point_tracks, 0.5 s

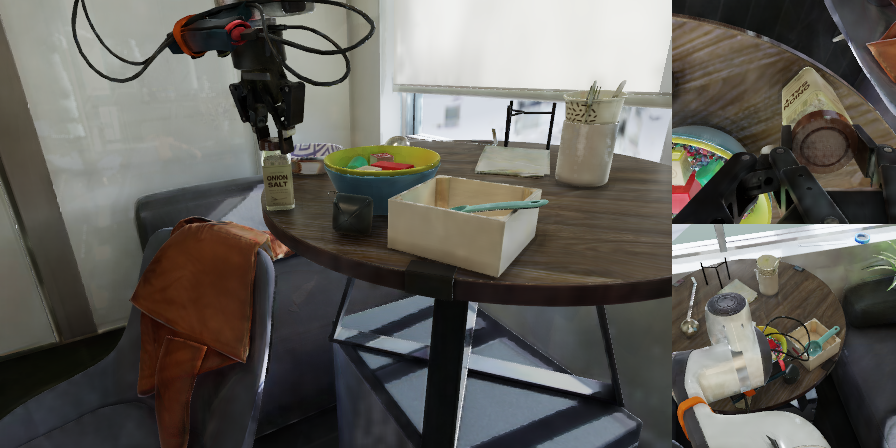R -92 -120 628, 12 88 45, -75 -21 62, 47. Camera 215, -5 -93 -37
0: (259.8, 61.7, 0.574)
1: (290.9, 147.4, 0.608)
2: (261.9, 143.3, 0.649)

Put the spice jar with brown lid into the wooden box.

0: (254.2, 17.1, 0.552)
1: (277.1, 108.0, 0.598)
2: (266.0, 107.3, 0.614)
